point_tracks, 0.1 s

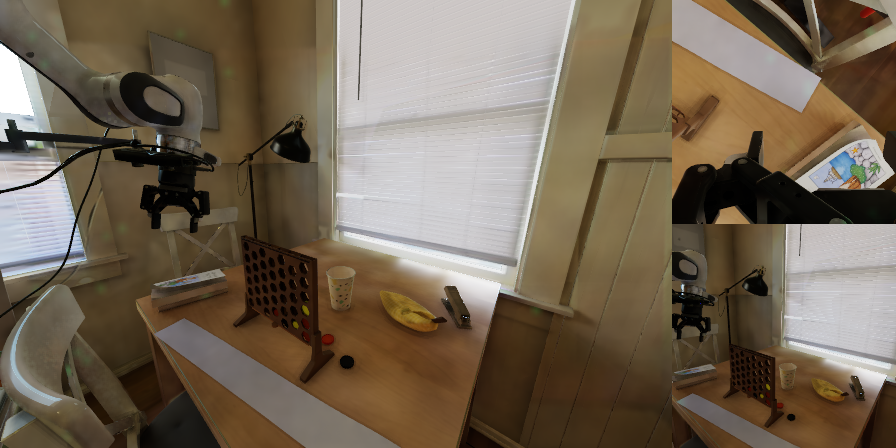R -393 17 558, -10 99 7, -99 -10 -2, 88. Camera 415, 1 -97 -23
0: (177.2, 181.6, 0.549)
1: (196.9, 233.4, 0.558)
2: (152.4, 228.9, 0.557)

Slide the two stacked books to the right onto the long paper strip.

0: (172.6, 189.9, 0.574)
1: (194.6, 238.3, 0.598)
2: (148.4, 235.4, 0.579)
